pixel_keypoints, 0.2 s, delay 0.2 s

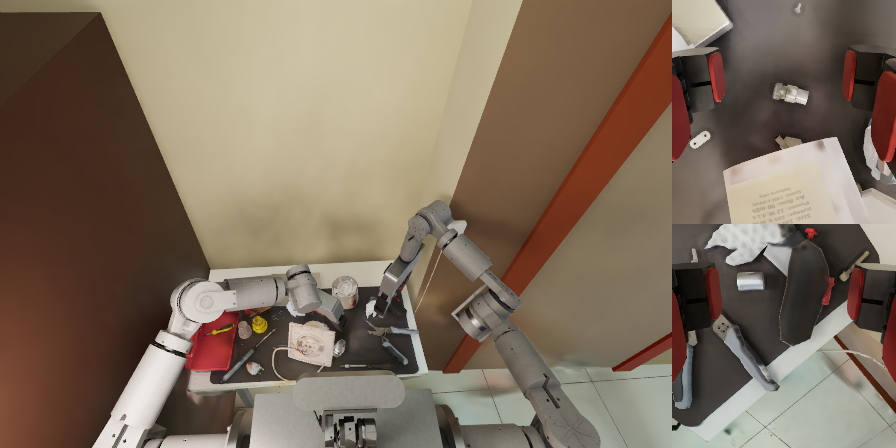R 198 272 1327, -5 59 81, 62 -62 49, 106. L -35 340 1318, 14 48 87, 84 41 -36, 106. Camera 1259, 1 -66 -75

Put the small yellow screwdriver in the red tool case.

R559588500 L485630506505656505477631505
